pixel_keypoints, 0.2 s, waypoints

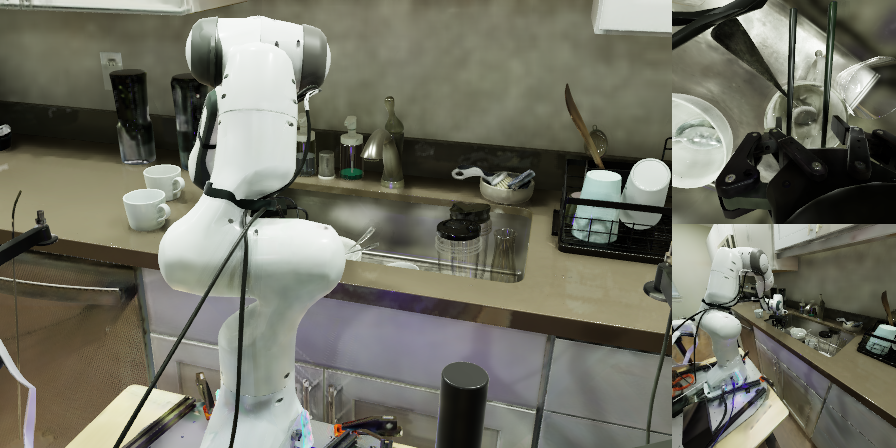R -201 84 1570, 0 92 40, -97 10 -22, 69. Camera 604, 0 -92 -40

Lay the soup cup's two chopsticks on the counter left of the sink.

R414483500427551497407554503
